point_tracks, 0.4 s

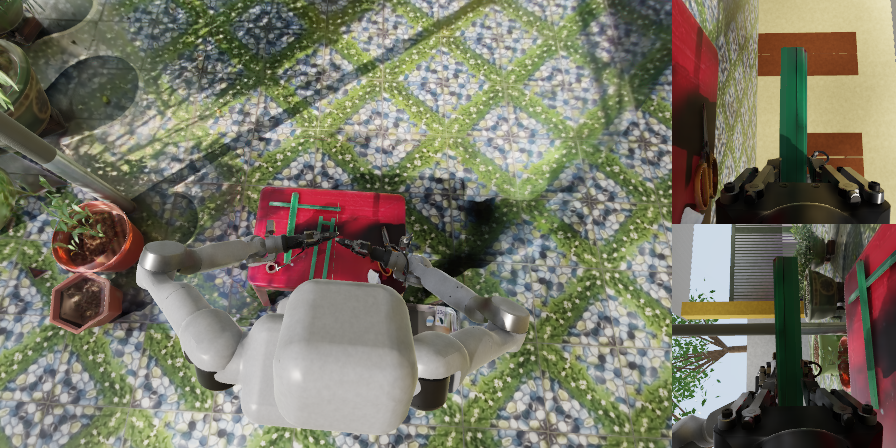R 10 60 1244, -94 -32 10, -1 31 95, 26. L -3 39 1250, 98 -17 7, 1 -32 -95, 26. Camera 1378, 1 -31 -95
0: (370.9, 251.9, 1.232)
1: (338.9, 239.1, 1.222)
2: (338.7, 242.5, 1.266)
10: (302.1, 240.7, 1.242)
11: (335.4, 233.1, 1.229)
12: (335.2, 236.9, 1.272)

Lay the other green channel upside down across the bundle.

0: (371.2, 251.9, 1.232)
1: (339.4, 237.5, 1.203)
2: (338.9, 243.9, 1.285)
10: (301.5, 240.5, 1.242)
11: (334.8, 234.0, 1.241)
12: (334.7, 235.6, 1.260)
